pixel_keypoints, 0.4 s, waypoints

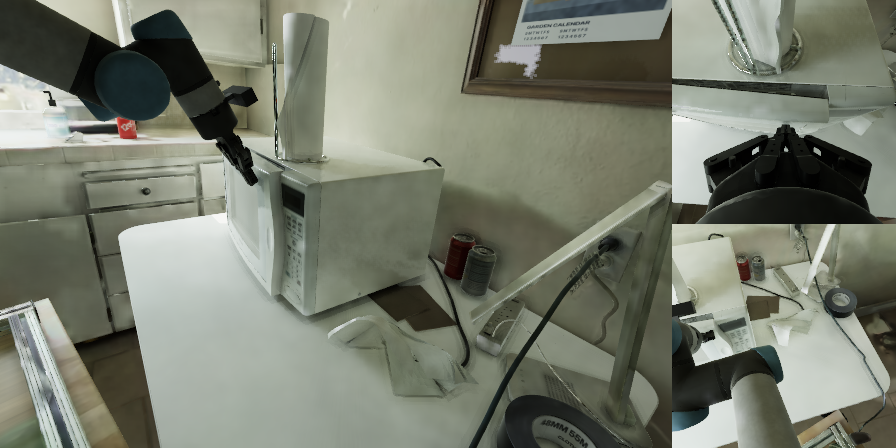R -182 -101 689, 33 71 62, 60 34 -72, 1. Camera 471, 7 -92 -38

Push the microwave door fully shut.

R393352519422426514425428520
